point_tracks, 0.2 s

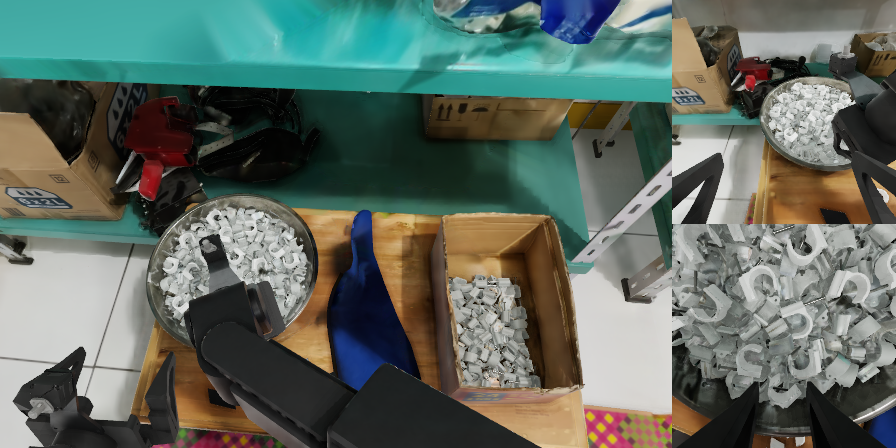R -123 133 669, -7 22 97, 93 -33 14, 37. L -233 151 544, 6 -65 76, 100 4 -4, 99. Camera 711, -3 -46 -89
0: (233.0, 319.0, 0.553)
1: (224.9, 329.9, 0.665)
2: (264.9, 314.8, 0.673)
10: (73.4, 473.7, 0.453)
11: (177.4, 364.2, 0.542)
12: (71.2, 358.3, 0.547)

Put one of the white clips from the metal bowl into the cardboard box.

0: (233.0, 319.0, 0.553)
1: (225.7, 329.6, 0.666)
2: (264.2, 315.1, 0.673)
10: (73.5, 473.7, 0.453)
11: (177.5, 364.3, 0.542)
12: (71.3, 358.3, 0.547)
